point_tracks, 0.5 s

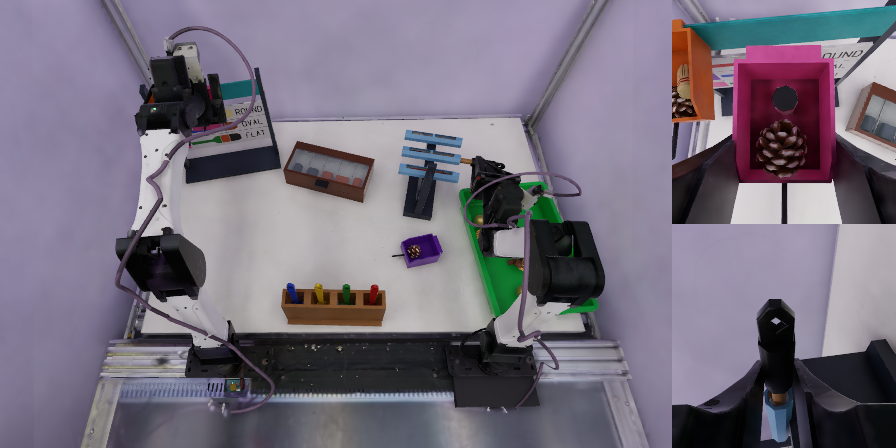R 372 -155 998, 21 -79 57, 0 59 81, 22. L -300 -257 885, -8 -46 88, 99 -11 4, 66. Camera 973, -3 -48 -88
0: (480.3, 199.2, 0.929)
1: (482.7, 158.2, 0.981)
2: (477.8, 169.7, 1.015)
10: (191.7, 123.8, 0.779)
11: (223.5, 109.7, 0.887)
12: (185.7, 113.4, 0.884)

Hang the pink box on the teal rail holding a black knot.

0: (480.5, 199.2, 0.929)
1: (481.5, 161.2, 0.990)
2: (479.2, 166.8, 1.006)
10: (191.3, 115.4, 0.800)
11: (211.0, 104.9, 0.909)
12: (191.6, 107.7, 0.906)
